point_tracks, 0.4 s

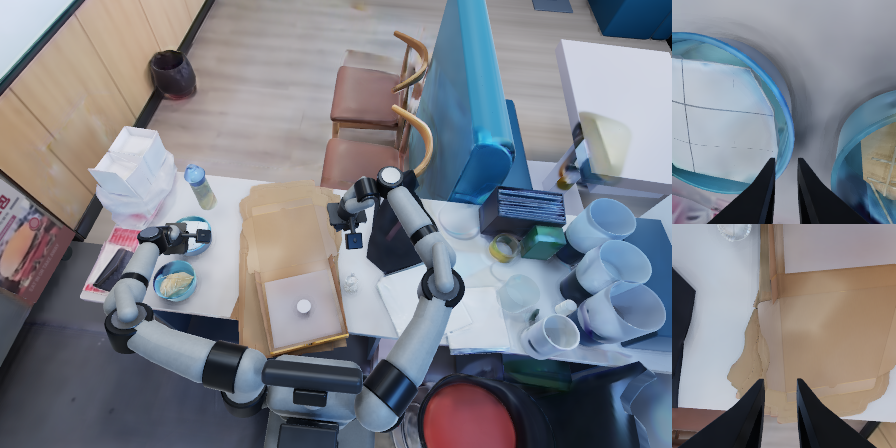R 14 12 1068, -19 48 86, -97 7 -25, 19. L -506 76 1221, -6 36 93, 7 93 -36, 13. Camera 1186, 1 -52 -86
0: (349.8, 206.4, 0.966)
1: (347.2, 227.5, 1.073)
2: (334.4, 228.5, 1.064)
10: (170.9, 234.6, 1.109)
11: (183.6, 251.5, 1.215)
12: (184.4, 242.0, 1.227)

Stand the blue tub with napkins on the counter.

0: (349.7, 206.4, 0.966)
1: (347.5, 227.5, 1.073)
2: (334.1, 228.5, 1.063)
10: (169.8, 230.2, 1.062)
11: (183.3, 248.0, 1.168)
12: (184.0, 238.3, 1.179)
